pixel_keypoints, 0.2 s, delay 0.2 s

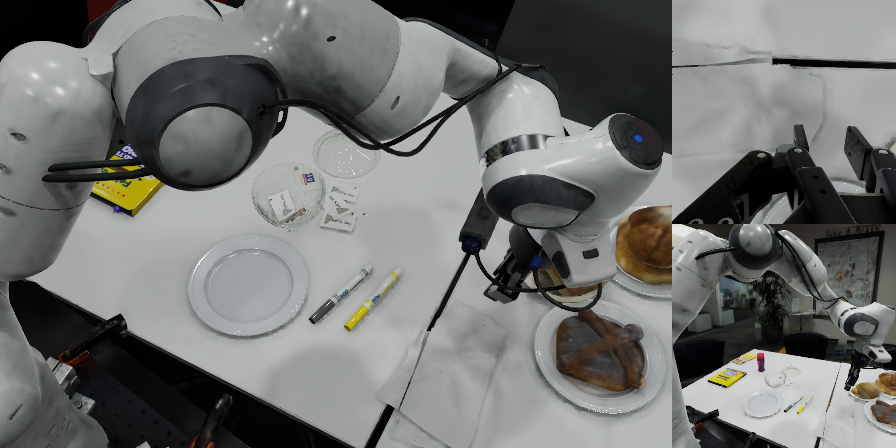R 225 82 1069, -23 49 84, 46 -70 54, 34. Camera 1023, 0 -62 -79

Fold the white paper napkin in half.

R702533507656616506671571508
